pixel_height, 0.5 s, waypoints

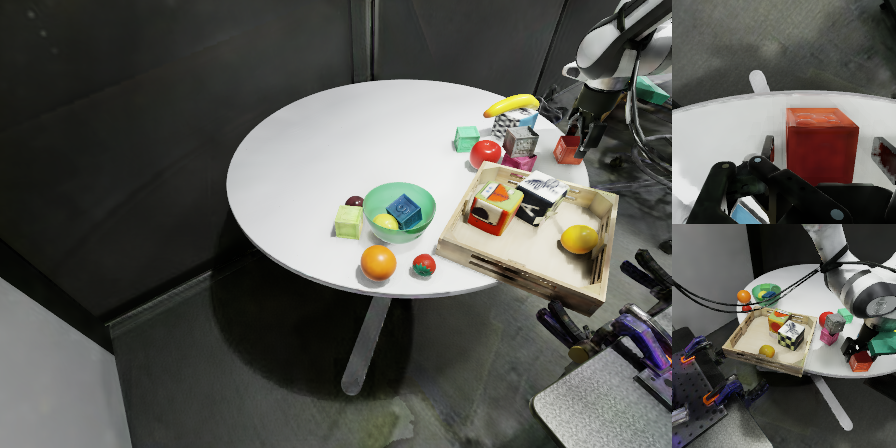R 578 524 731, 0 100 -3, -22 -3 -98, 88. Camera 559, -6 72 69, 100 8 0

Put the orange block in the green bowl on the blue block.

R572148033503500501460
